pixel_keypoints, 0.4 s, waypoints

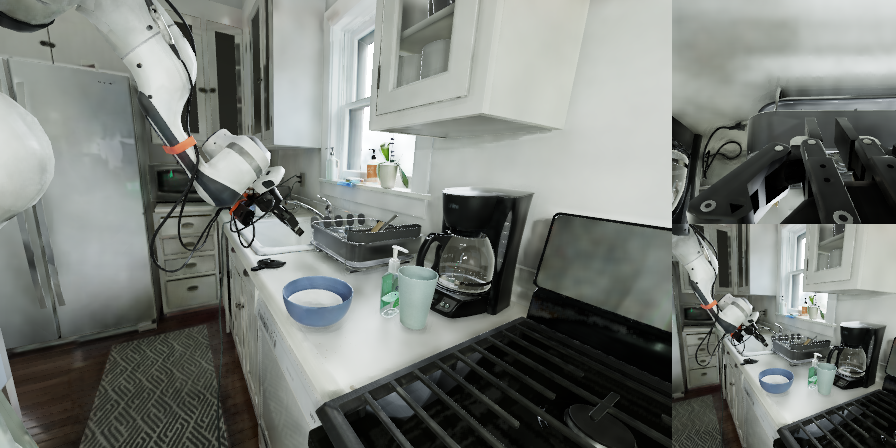R -118 21 851, 54 67 51, -50 -22 83, 18. Camera 365, 4 -98 -21

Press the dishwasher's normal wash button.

R420481468445530464442527457
